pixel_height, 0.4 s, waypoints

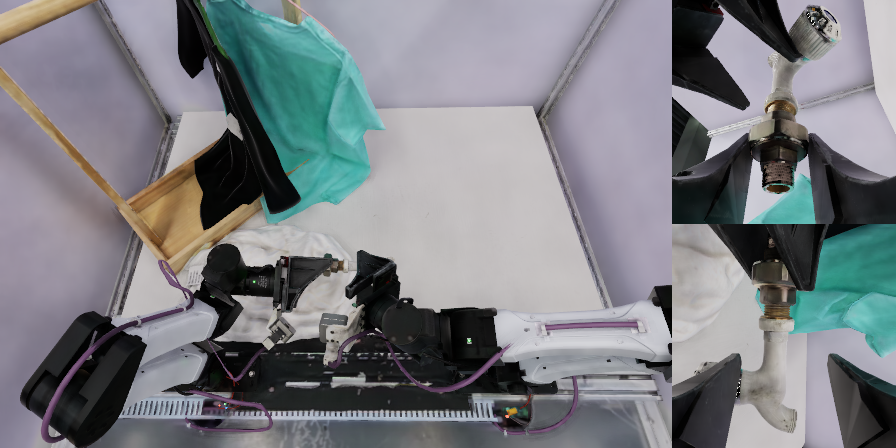R 22 644 260, -66 33 68, 0 -90 44, 66. L -42 660 280, 100 3 -6, 0 92 39, 40. Camera 856, -3 87 49, 100 3 0

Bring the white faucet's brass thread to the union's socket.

R382280219499455521501 L326265204505501498460
